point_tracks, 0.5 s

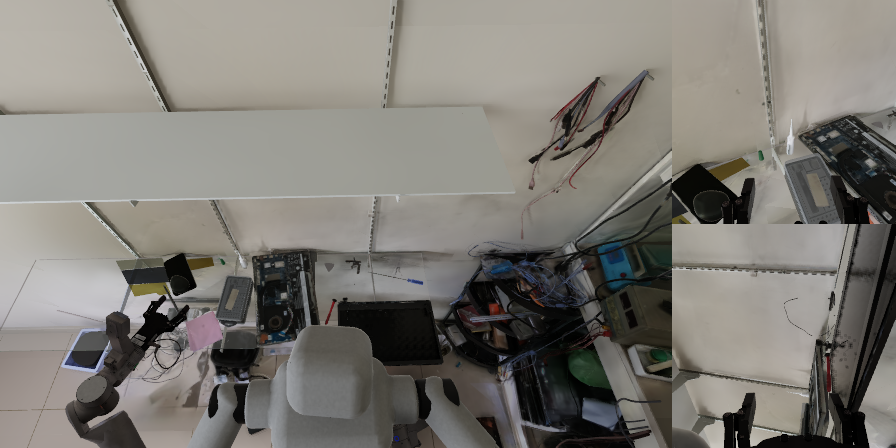R 136 446 1039, -27 -88 38, 1 40 92, 69. L -456 227 967, 36 -62 70, 93 30 -21, 70. Camera 1182, 0 -55 -83
0: (394.6, 415.4, 0.993)
1: (382.9, 371.7, 0.998)
2: (379.6, 371.8, 1.080)
10: (141.5, 341.5, 0.883)
11: (187.2, 310.5, 0.957)
12: (160.4, 299.2, 0.976)

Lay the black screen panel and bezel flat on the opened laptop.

0: (393.5, 417.3, 0.992)
1: (382.5, 372.9, 1.001)
2: (378.5, 374.1, 1.082)
